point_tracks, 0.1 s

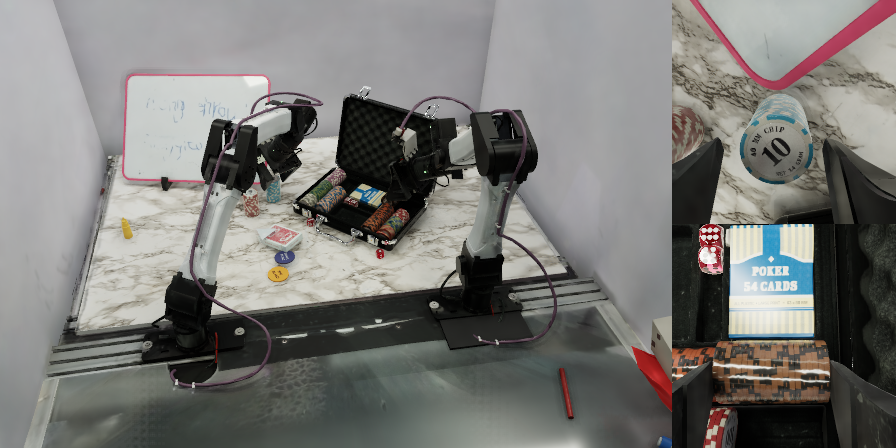R 155 -92 1469, -72 12 68, 54 -51 67, 67. L -168 -119 1518, -45 36 82, 71 -42 57, 61. Camera 928, 0 -78 -63
0: (435.2, 180.0, 1.388)
1: (387.9, 196.3, 1.440)
2: (403.8, 180.3, 1.498)
10: (290.2, 159.1, 1.420)
11: (284.6, 173.9, 1.541)
12: (261.2, 185.3, 1.495)

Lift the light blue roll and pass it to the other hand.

0: (434.3, 182.9, 1.397)
1: (391.2, 196.4, 1.461)
2: (399.4, 188.3, 1.493)
10: (290.4, 163.7, 1.431)
11: (285.5, 177.9, 1.553)
12: (261.8, 189.6, 1.507)
